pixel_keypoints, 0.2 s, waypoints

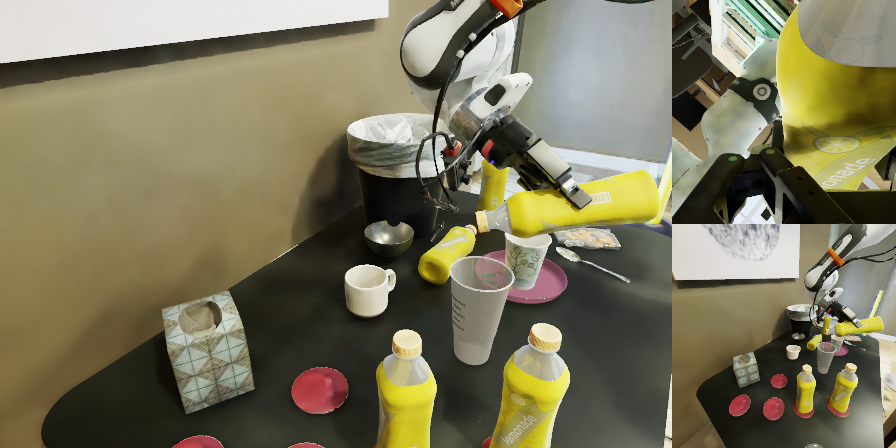R 340 -23 604, 58 72 -38, 32 22 92, 61. Camera 564, -5 -89 -46

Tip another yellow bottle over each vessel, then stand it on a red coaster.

R686374454739473500728485444
